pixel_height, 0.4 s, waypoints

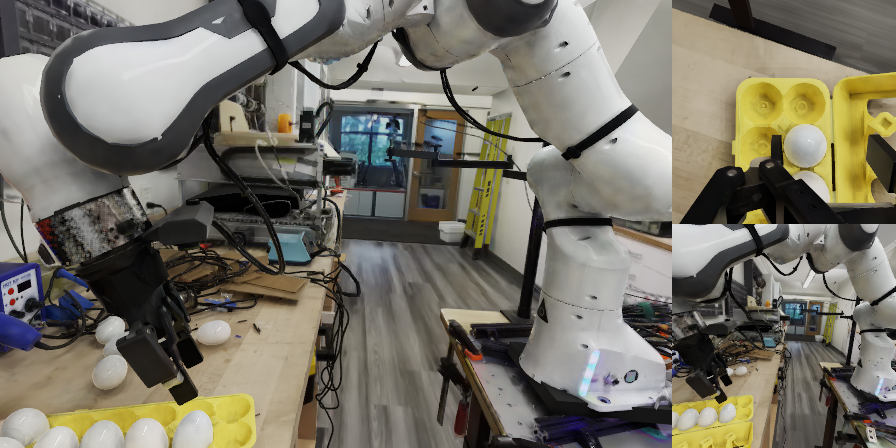R -153 263 371, 41 91 9, 26 -2 -96, 64. Camera 382, 1 20 98, 100 -5 0

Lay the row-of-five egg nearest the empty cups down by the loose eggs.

R190428047502501500501
